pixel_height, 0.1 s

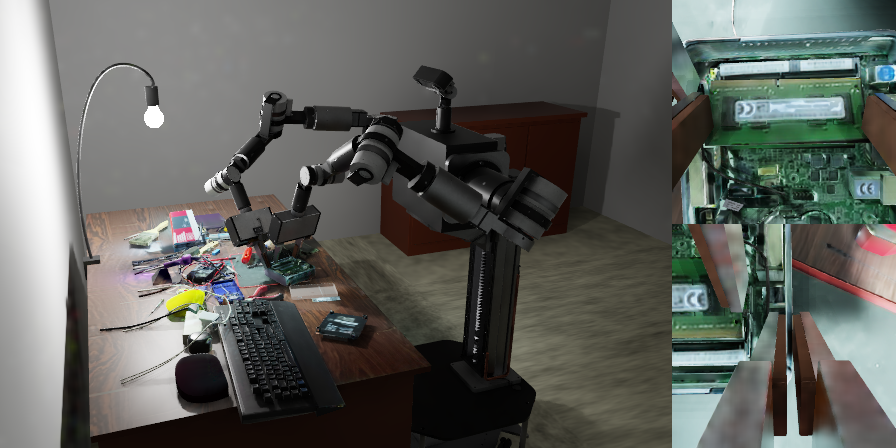R -206 780 1789, 38 82 -43, -75 0 -66, 3. L -151 762 1808, -25 93 27, 77 2 64, 63. Camera 824, 0 34 94, 100 0 0

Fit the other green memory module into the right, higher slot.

R267264044500500500497 L285257060500500501497
